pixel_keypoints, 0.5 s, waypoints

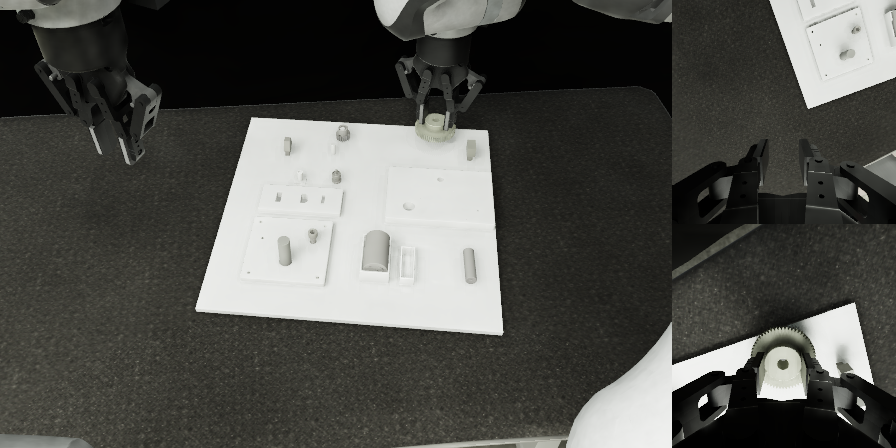R 154 -167 1035, 2 70 72, 90 30 -32, 31. L -223 -85 689, 1 67 74, 90 32 -30, 27. Camera 706, -1 -67 -74

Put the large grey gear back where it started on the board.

R607248508593346504605351514 L249223500302387500265368500
